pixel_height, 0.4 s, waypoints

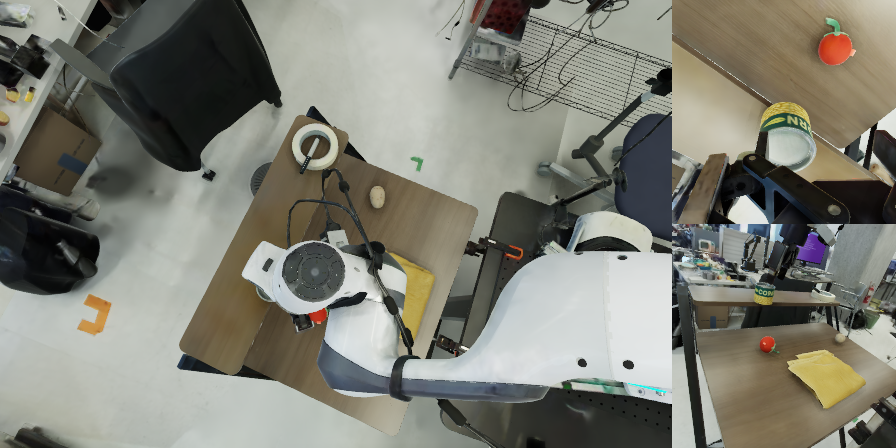R -92 738 22, -19 98 -5, 27 1 -96, 90. Camera 949, 0 97 22, 100 0 0

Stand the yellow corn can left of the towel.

R273286208499518501499
